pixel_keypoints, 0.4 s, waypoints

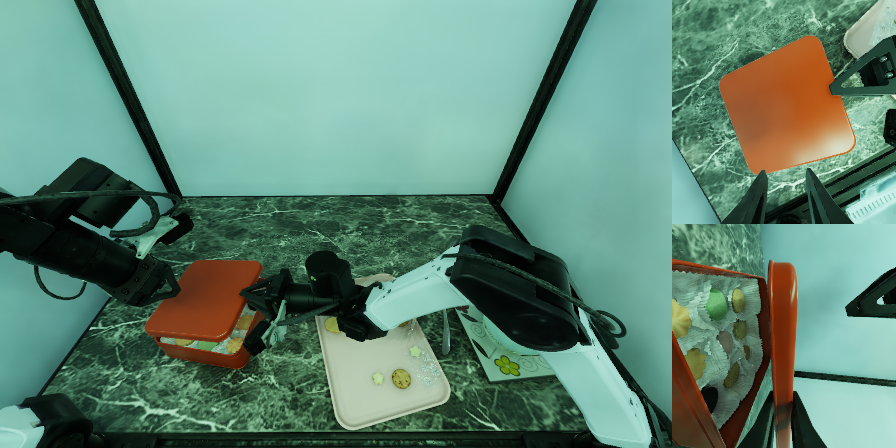R -175 142 552, -97 0 22, -14 -77 -62, 14. L -287 105 466, 19 48 86, 87 32 -37, 36. Camera 580, -1 -76 -65

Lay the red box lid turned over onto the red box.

R469617512414617502411608517 L265554499343604496319582501
